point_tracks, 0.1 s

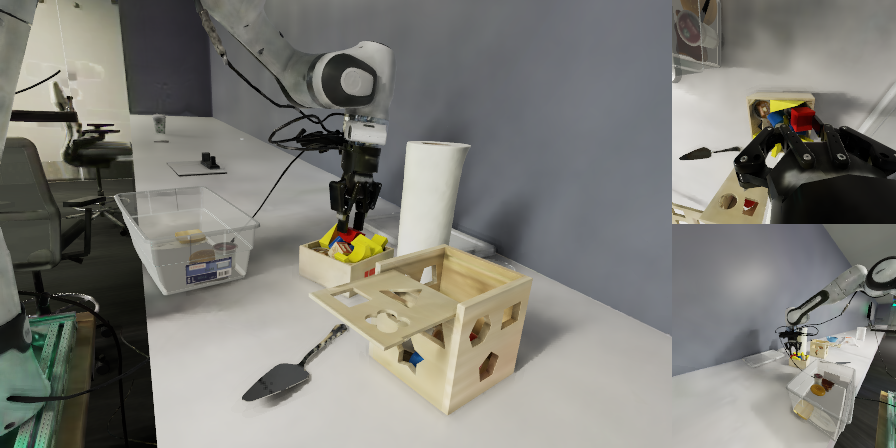R 30 5 853, -14 97 22, 66 -8 75, 46. Camera 359, 5 -95 -31
0: (359.3, 167.7, 0.826)
1: (340.1, 227.7, 0.828)
2: (360.5, 225.0, 0.877)

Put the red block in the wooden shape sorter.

0: (361.5, 172.1, 0.831)
1: (342.6, 231.8, 0.833)
2: (363.2, 228.8, 0.883)
